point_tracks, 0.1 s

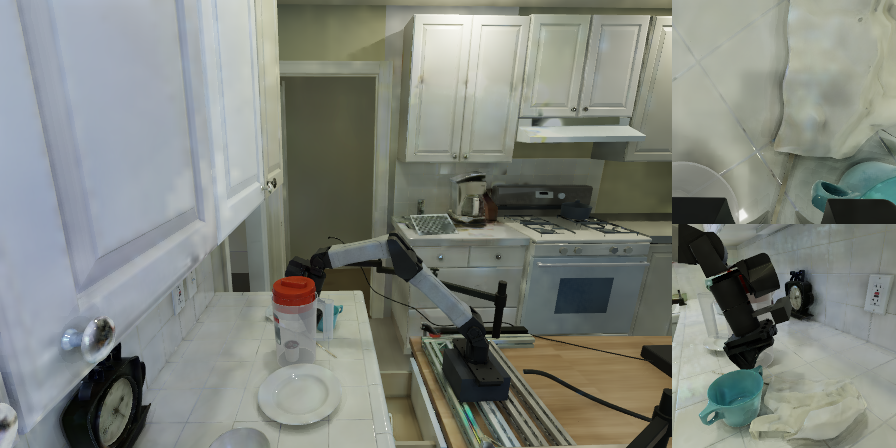R -76 342 1125, -28 88 37, 54 -18 82, 21. Camera 871, 0 -97 -26
0: (322.3, 299.4, 1.080)
1: (308.7, 331.8, 1.108)
2: (316.3, 326.4, 1.142)

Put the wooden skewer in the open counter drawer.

0: (322.2, 300.7, 1.081)
1: (308.5, 333.1, 1.108)
2: (316.2, 327.6, 1.142)
